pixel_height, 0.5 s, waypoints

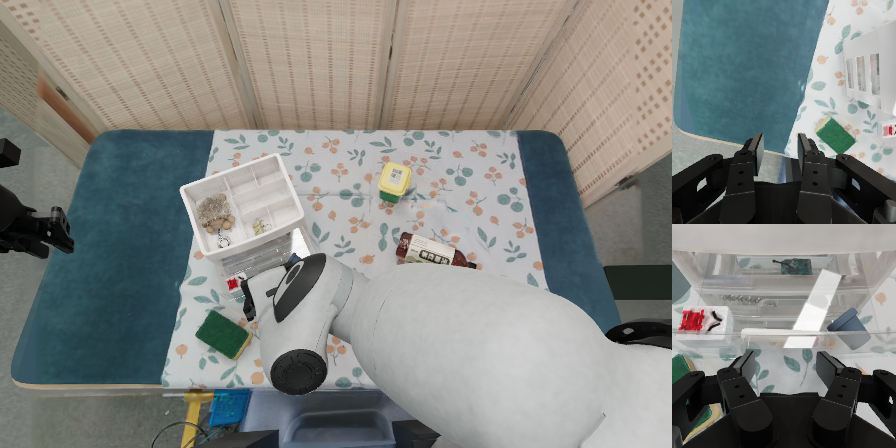R -135 732 209, -25 79 56, 91 0 41, 58. L -454 516 212, 0 100 0, 97 0 23, 32. Camera 872, -1 90 43, 100 1 0

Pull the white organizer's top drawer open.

R282300144500499500506 L051246356500500500501
